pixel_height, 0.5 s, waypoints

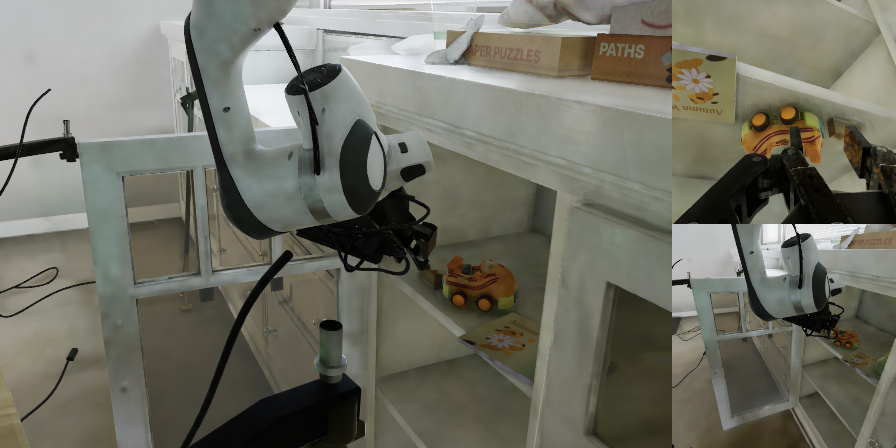R 110 352 844, 40 82 42, -73 0 68, 37. Camera 470, 0 33 94, 100 0 0

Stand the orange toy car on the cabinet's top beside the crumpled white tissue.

R451292039510476487499
